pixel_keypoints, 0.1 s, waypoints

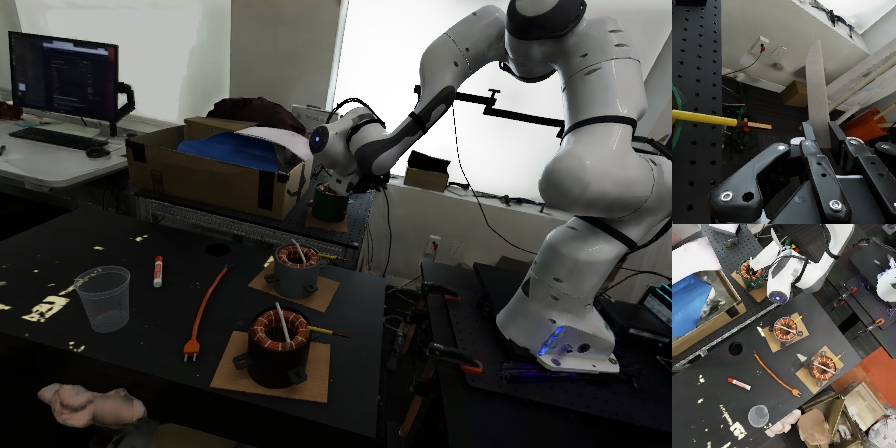R 146 -120 1053, 54 23 81, 83 -29 -48, 19. Camera 572, 16 -88 -44

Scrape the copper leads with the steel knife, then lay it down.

R527426496543446493548447499
